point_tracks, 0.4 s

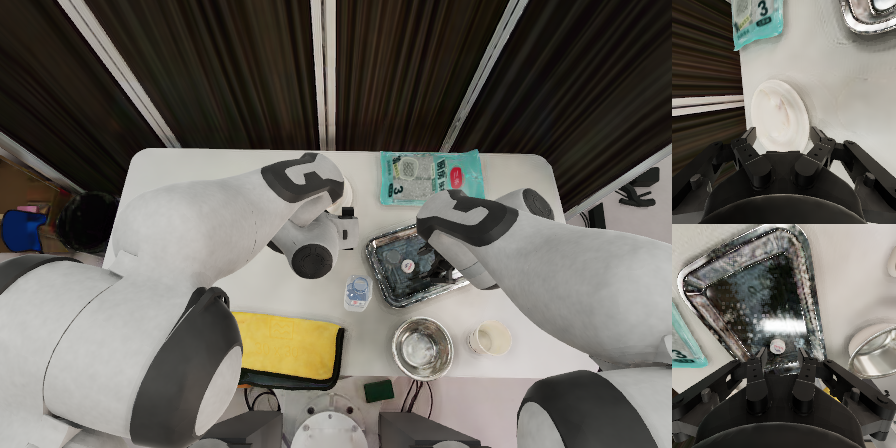R 209 93 863, -34 37 86, 0 92 -39, 48. L -40 -32 924, 0 -29 96, 0 96 29, 84. Camera 896, 1 -39 -92
0: (456.9, 247.3, 0.760)
1: (423.4, 249.8, 0.876)
2: (426.3, 277.6, 0.850)
10: (317.9, 225.2, 0.810)
11: (320.2, 230.8, 0.940)
12: (319.7, 190.8, 0.909)

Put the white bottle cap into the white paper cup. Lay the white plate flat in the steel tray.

0: (457.5, 246.5, 0.759)
1: (423.7, 248.8, 0.876)
2: (426.6, 276.7, 0.849)
10: (316.3, 224.1, 0.808)
11: (318.7, 229.9, 0.938)
12: (318.3, 189.6, 0.907)
